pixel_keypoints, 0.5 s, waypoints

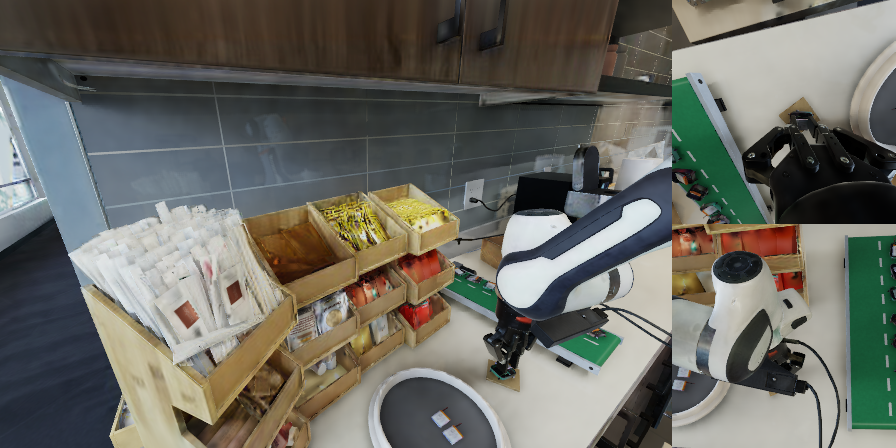R 374 303 584, 6 95 32, -95 15 -29, 26. Camera 528, -4 -95 -32

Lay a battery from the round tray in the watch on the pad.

R678643501673710493666714506
